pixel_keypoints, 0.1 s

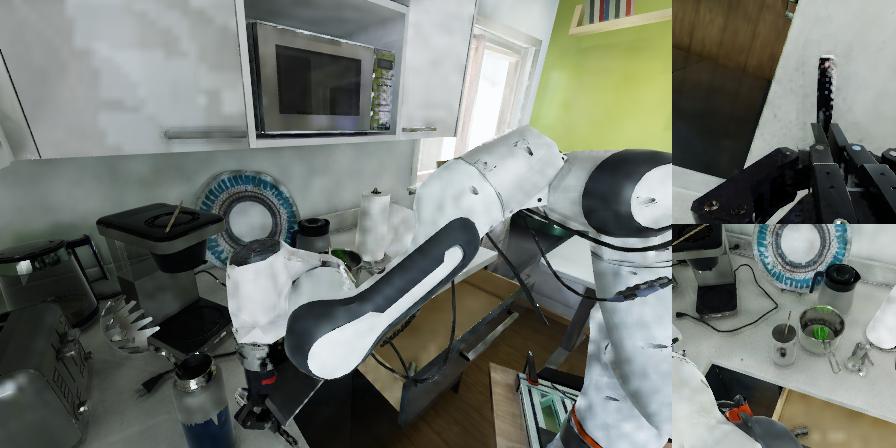R -110 354 482, -1 94 35, -58 28 -76, 8. Camera 565, 1 -93 -36

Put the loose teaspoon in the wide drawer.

R442712516451779508442792522
